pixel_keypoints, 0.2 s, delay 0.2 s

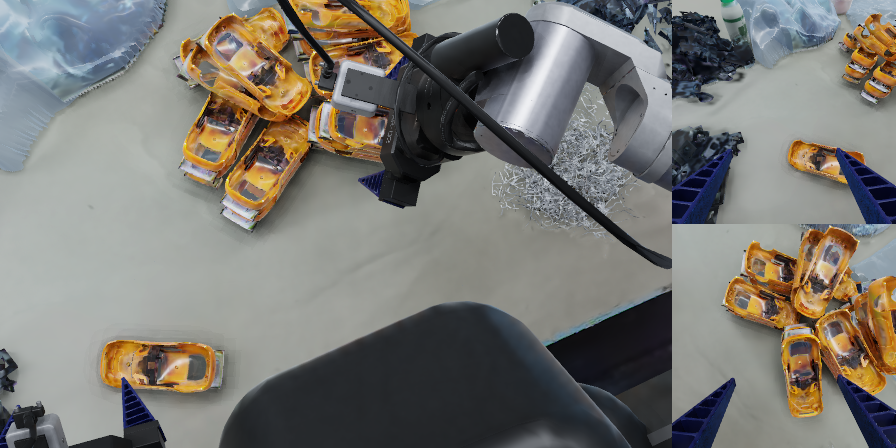R 41 -96 1072, -49 5 87, 22 -96 18, 103. L -258 172 1011, -22 -66 72, 97 -25 6, 103. Camera 1180, 0 -18 -98

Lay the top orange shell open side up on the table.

R616340517552460520567292520
